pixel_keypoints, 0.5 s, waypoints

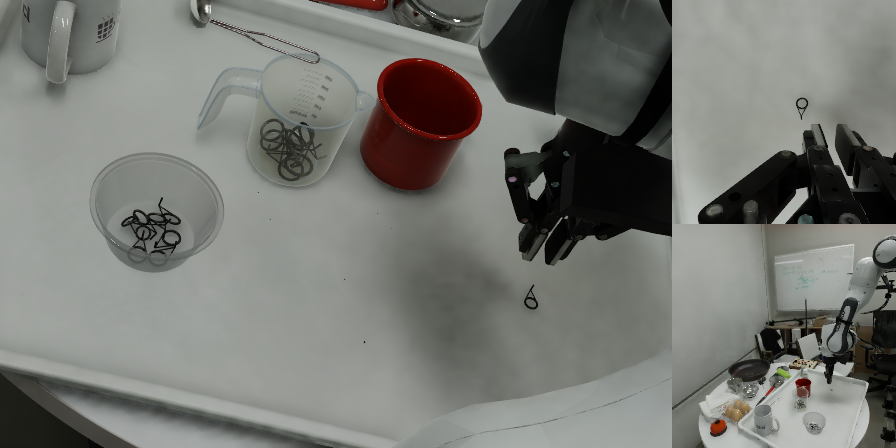R 164 15 876, -26 60 76, -97 -20 -17, 16. Camera 705, 26 -59 -76

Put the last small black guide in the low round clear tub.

R788396521742546519696530518
